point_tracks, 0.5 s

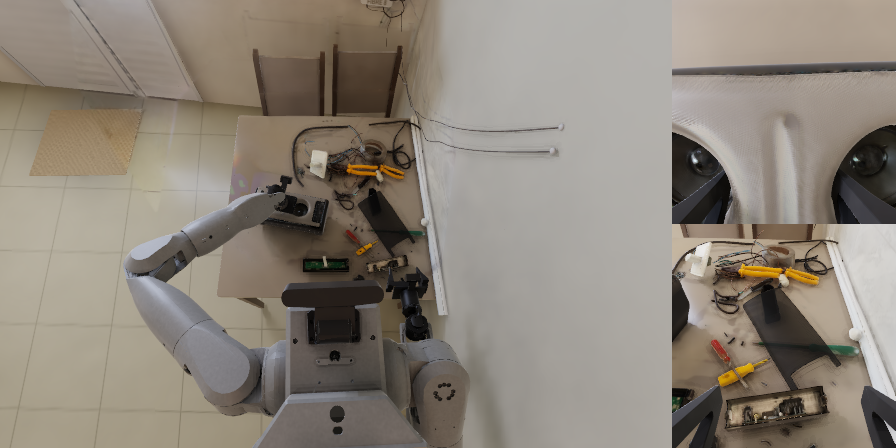R 235 163 1182, -4 -73 68, 100 -3 2, 89. L -208 -74 1377, 1 10 100, 98 22 -3, 61. Camera 1413, 1 -33 -95
0: (410.2, 301.9, 1.100)
1: (388.1, 271.7, 1.180)
2: (419.5, 270.6, 1.183)
10: (279.2, 200.8, 1.258)
11: (294.1, 207.9, 1.376)
12: (274.6, 203.6, 1.379)

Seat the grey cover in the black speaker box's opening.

0: (410.2, 302.0, 1.100)
1: (388.1, 271.7, 1.181)
2: (419.5, 270.6, 1.183)
10: (279.3, 205.4, 1.272)
11: (292.8, 209.3, 1.390)
12: (278.4, 206.2, 1.394)
